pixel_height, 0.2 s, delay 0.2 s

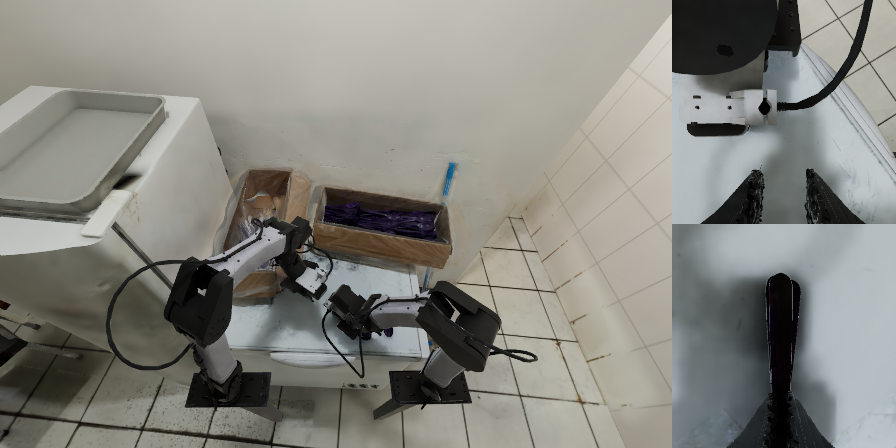R 66 903 311, -16 95 27, 59 -13 80, 7. L -45 760 332, 43 84 -33, -61 0 -79, 23. Camera 940, 2 79 62, 100 -3 0

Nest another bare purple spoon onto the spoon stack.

R349321036500500500517 L313296180500500500501
